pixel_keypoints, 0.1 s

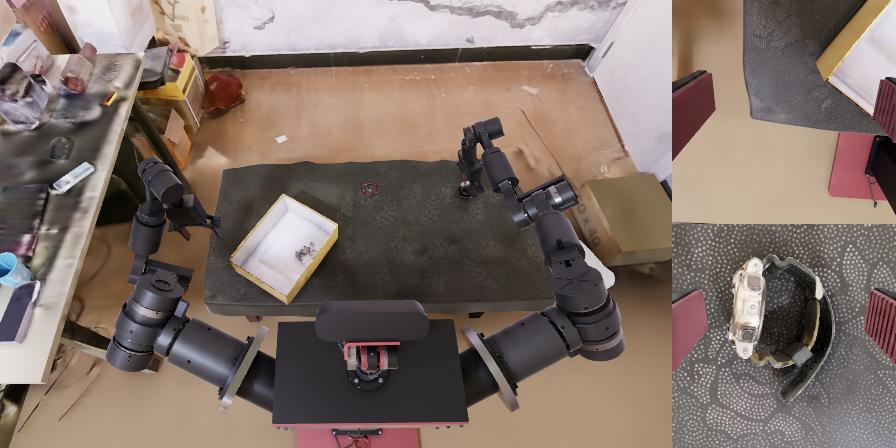R 521 -145 1524, 32 35 88, 35 82 -45, 83. L -408 40 1221, 4 46 89, 100 -7 -1, 86. Camera 1327, -2 -48 -88

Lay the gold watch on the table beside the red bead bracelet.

R632425504625429506640464503 L355492500
